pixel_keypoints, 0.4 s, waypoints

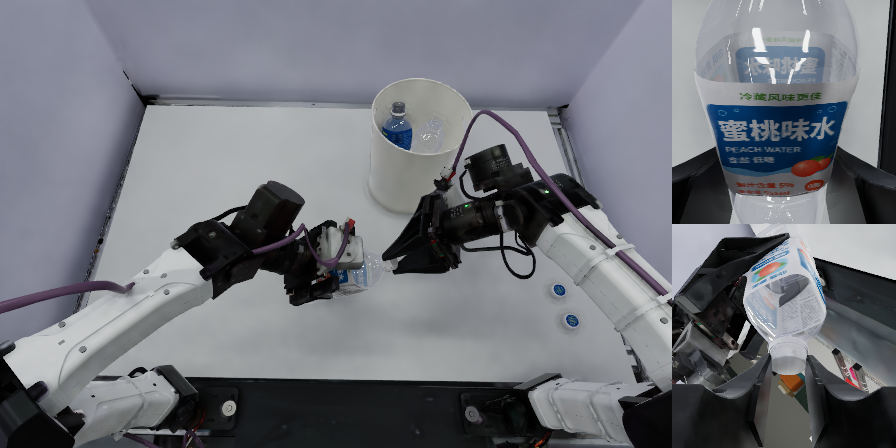R 92 55 604, -80 29 53, 55 70 45, 27. L -13 94 671, 73 28 62, 5 89 -46, 54. Camera 799, 1 -47 -88

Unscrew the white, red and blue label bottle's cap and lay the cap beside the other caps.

R635521492557554496562549490 L436557499494594511494565484
